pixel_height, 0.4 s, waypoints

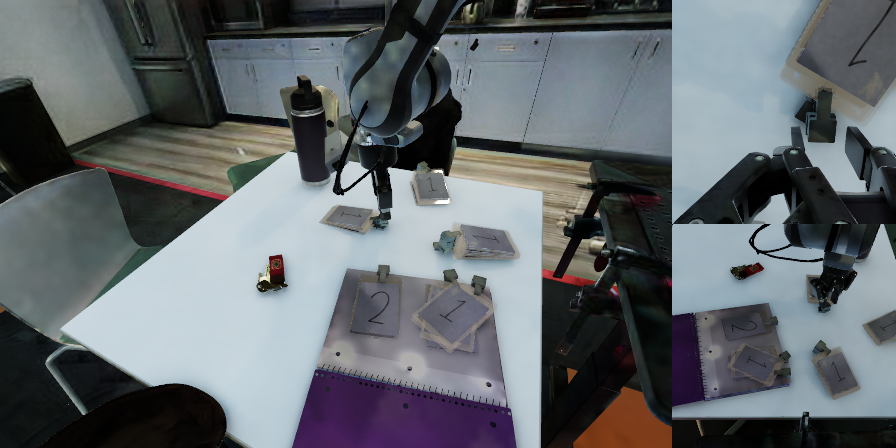R 74 424 591, 9 99 -5, -2 6 100, 36. Camera 467, -5 61 79, 100 7 0

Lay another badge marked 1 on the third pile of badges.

R420211094503437502501
